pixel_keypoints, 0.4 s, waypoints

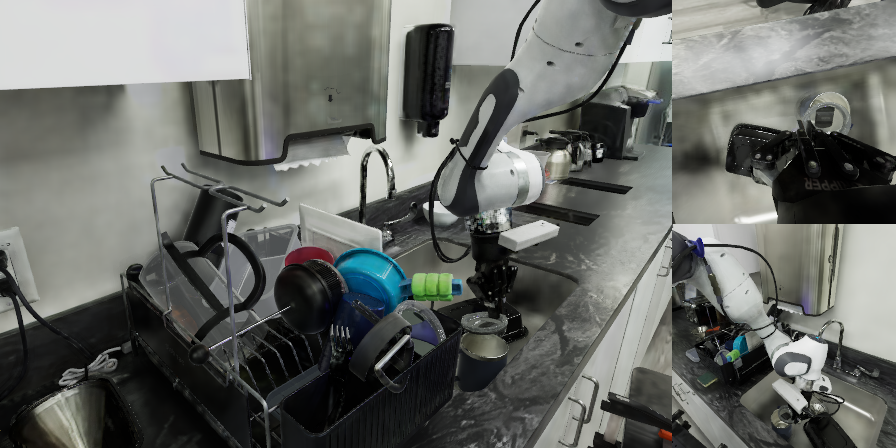R 325 177 881, 14 98 14, -83 19 -53, 8. Camera 620, -1 -94 -35

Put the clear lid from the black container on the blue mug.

R663563452669650451664655456
